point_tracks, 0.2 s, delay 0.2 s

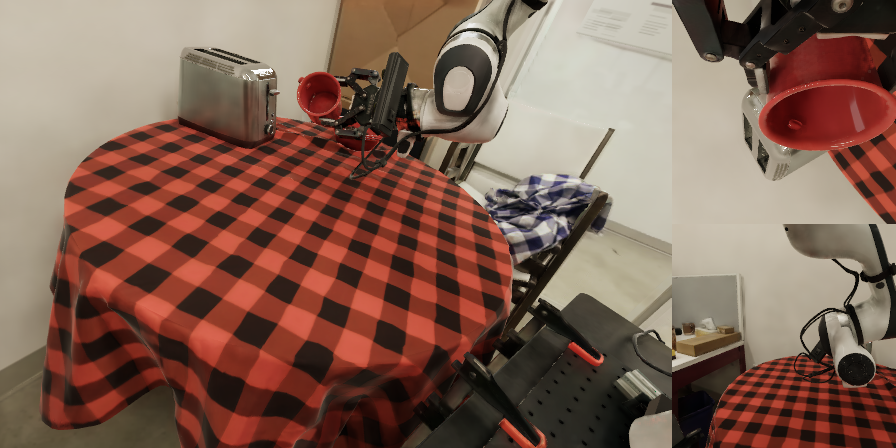R -22 -261 690, -91 -24 33, -26 97 0, 81. Camera 345, 22 -81 -54
0: (379.8, 108.0, 0.650)
1: (331.9, 77.9, 0.691)
2: (319.5, 124.0, 0.690)

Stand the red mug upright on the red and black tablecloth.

0: (389.5, 121.3, 0.643)
1: (336.9, 105.4, 0.690)
2: (328.1, 127.1, 0.666)
